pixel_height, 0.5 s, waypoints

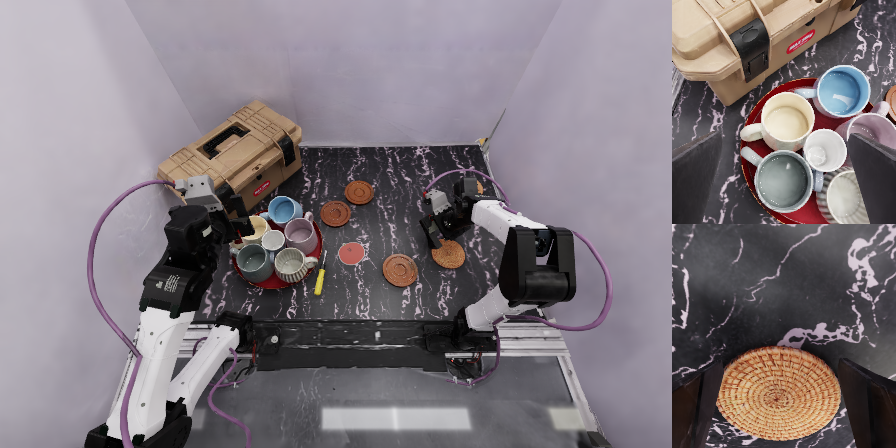R 321 824 432, -20 94 29, 85 2 52, 85. L -282 565 360, -15 36 92, 98 -5 18, 92. Camera 852, -2 86 51, 100 3 0

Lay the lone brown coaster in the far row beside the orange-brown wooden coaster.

R434235078496506496498 L225217287500500500500
